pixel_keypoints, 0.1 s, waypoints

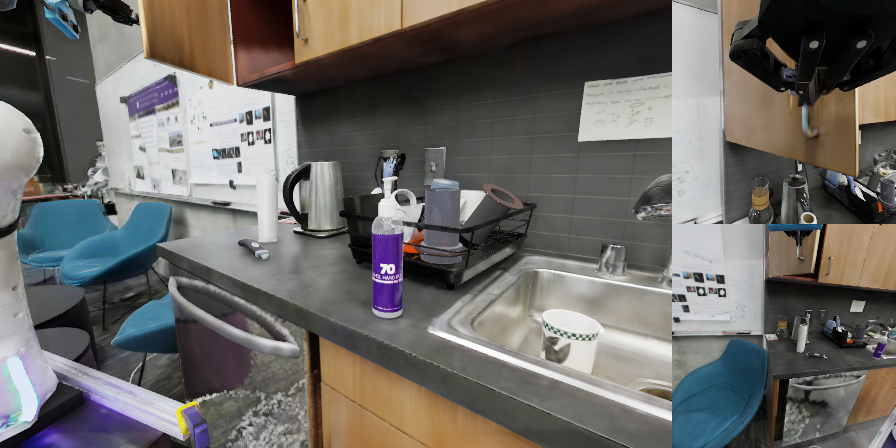R -503 -528 855, 88 28 39, 35 18 -92, 11. Camera 240, -3 -98 -19

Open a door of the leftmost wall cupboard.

R256164499310204494308200505
